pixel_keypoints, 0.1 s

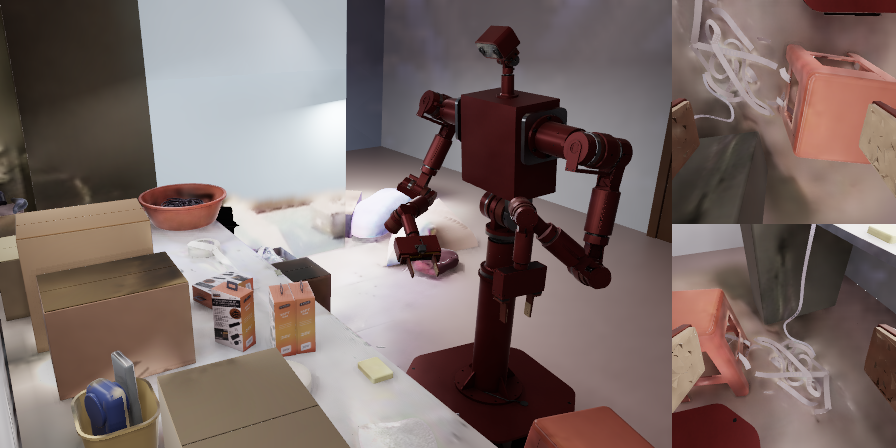R 284 154 1937, 14 70 -70, -99 5 -15, 74. L 495 249 1671, 0 94 34, 92 -13 36, 74. Base. Head 0 41. Camera 889, 0 -94 -34

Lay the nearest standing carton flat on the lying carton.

R579531500 L683575500692630500664639500 B510499501
